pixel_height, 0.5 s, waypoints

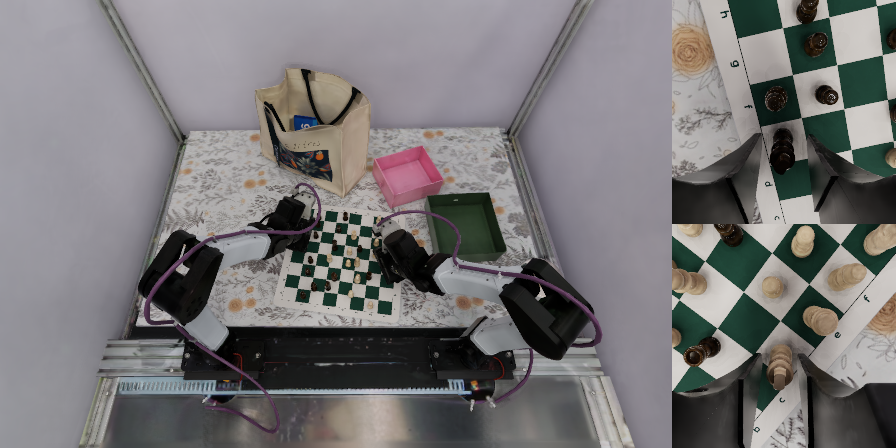R 124 941 406, -32 78 55, 87 0 50, 31. L -125 935 496, 21 78 59, 94 1 -35, 37. Camera 964, -2 86 50, 100 2 0

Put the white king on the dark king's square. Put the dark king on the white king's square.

R387266029502501501498 L300239029500500500497
